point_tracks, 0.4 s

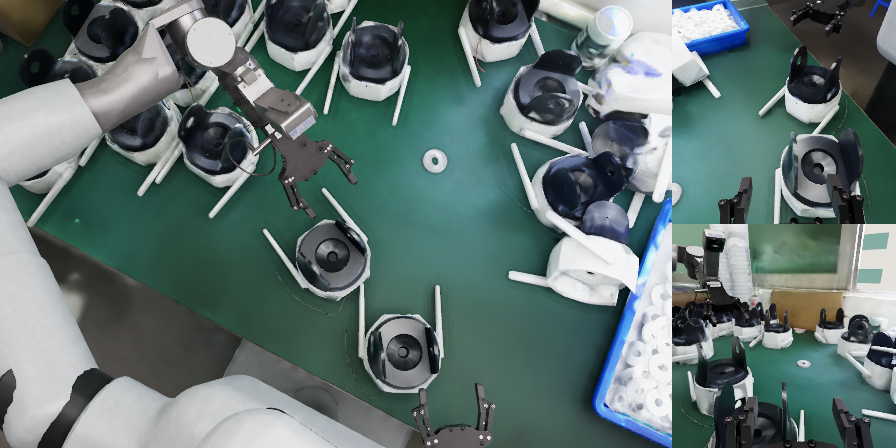R 158 234 783, -9 -97 20, 100 -9 2, 70. L -9 -44 829, 57 74 35, -75 64 -14, 70. Camera 965, 0 -21 -98
0: (463.3, 488.1, 0.759)
1: (418.5, 397.7, 0.782)
2: (483.8, 391.3, 0.784)
10: (279.7, 127.4, 0.787)
11: (305.8, 213.7, 0.823)
12: (352.8, 174.3, 0.836)

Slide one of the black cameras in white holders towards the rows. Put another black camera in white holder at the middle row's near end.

0: (462.1, 487.8, 0.759)
1: (417.7, 397.7, 0.783)
2: (480.7, 391.0, 0.785)
10: (280.0, 127.2, 0.787)
11: (306.6, 212.9, 0.824)
12: (352.2, 174.9, 0.836)
